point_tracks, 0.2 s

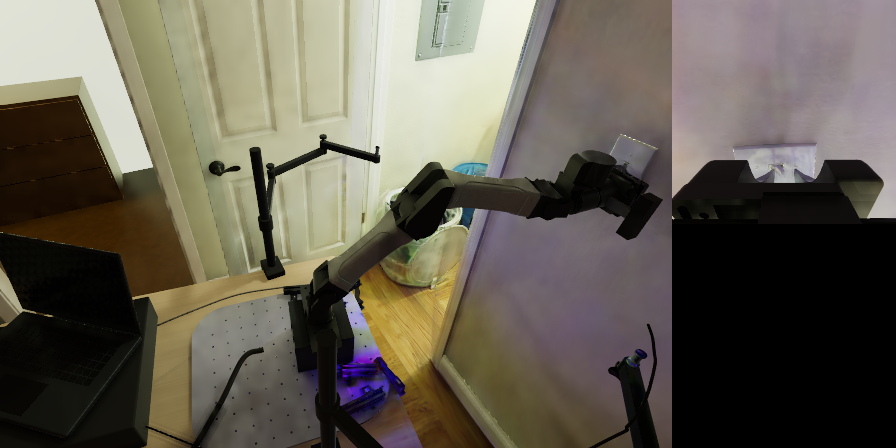R 624 -112 826, 93 -20 31, -4 78 62, 29. Camera 771, 0 -78 -62
0: (576.7, 183.1, 0.788)
1: (621.3, 164.3, 0.811)
2: (610.2, 183.2, 0.841)

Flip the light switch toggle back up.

0: (578.7, 175.0, 0.775)
1: (625.7, 151.0, 0.789)
2: (615.9, 170.2, 0.820)
